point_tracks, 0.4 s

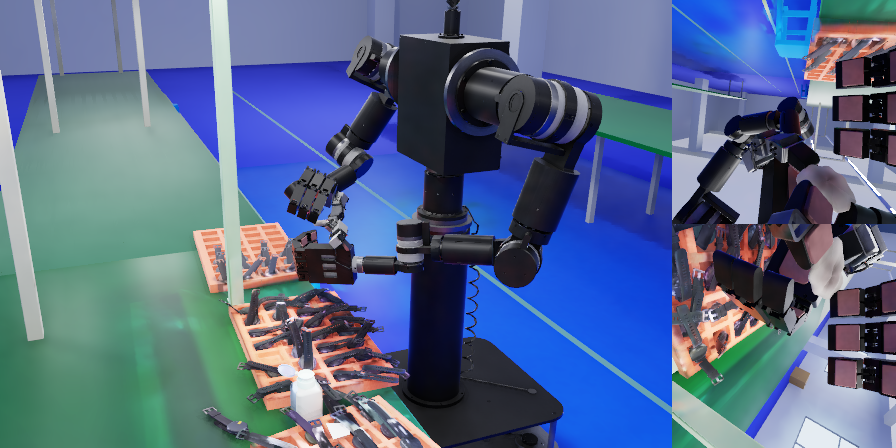R -52 -9 1981, 59 44 -68, -68 -19 -71, 45, tips -26 92 160, -28 139 167, -32 159 141, -33 179 115. L -39 25 1976, -46 -87 20, 52 -44 -73, 54, tips -24 -98 159, -25 -152 166, -31 -175 143, -31 -192 114. Camera 945, 0 -94 -34
0: (295.2, 203.6, 2.063)
1: (325.7, 222.9, 2.005)
2: (310.1, 218.5, 1.958)
3: (-0.026, 0.092, 0.160)
4: (-0.028, 0.139, 0.167)
5: (-0.032, 0.159, 0.141)
6: (-0.033, 0.179, 0.115)
10: (341.6, 269.0, 1.953)
11: (329.2, 227.0, 1.949)
12: (316.2, 238.1, 2.003)
13: (-0.024, -0.098, 0.159)
14: (-0.025, -0.152, 0.166)
15: (-0.031, -0.175, 0.143)
16: (-0.031, -0.192, 0.114)

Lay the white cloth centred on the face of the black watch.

0: (295.2, 203.5, 2.063)
1: (325.7, 222.8, 2.005)
2: (310.1, 218.5, 1.958)
10: (340.4, 263.9, 1.957)
11: (327.5, 222.2, 1.953)
12: (314.8, 233.4, 2.008)
13: (-0.023, -0.098, 0.158)
14: (-0.025, -0.153, 0.167)
15: (-0.031, -0.176, 0.144)
16: (-0.030, -0.193, 0.115)
